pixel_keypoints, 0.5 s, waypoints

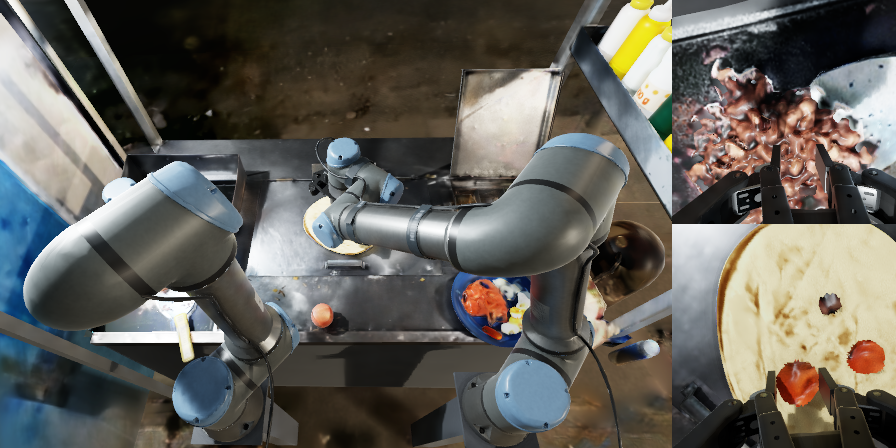R 23 5 1083, 2 55 83, 60 -67 43, 39. L -463 99 1051, 3 55 84, -19 82 -53, 32. Camera 1181, -2 -55 -83

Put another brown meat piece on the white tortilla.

R508471513503516514513499510 L326524515340565516347546511
